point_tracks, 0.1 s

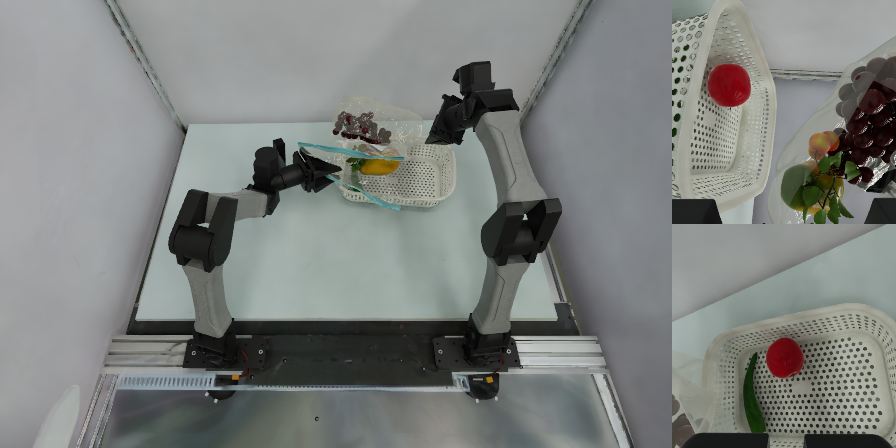R 234 -210 935, -24 -10 97, 89 37 26, 0. L 1 -133 988, 87 -35 34, 9 -57 -82, 29. Camera 955, -3 -50 -87
0: (454.2, 135.1, 0.819)
1: (425.1, 139.6, 0.933)
2: (431.7, 142.9, 0.938)
10: (295.7, 188.4, 0.947)
11: (337.4, 167.9, 0.967)
12: (335.7, 180.5, 1.008)

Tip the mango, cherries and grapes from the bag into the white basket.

0: (465.3, 128.2, 0.831)
1: (434.0, 132.1, 0.943)
2: (440.3, 135.4, 0.949)
10: (305.9, 179.3, 0.963)
11: (345.0, 161.6, 0.997)
12: (344.2, 166.6, 1.014)
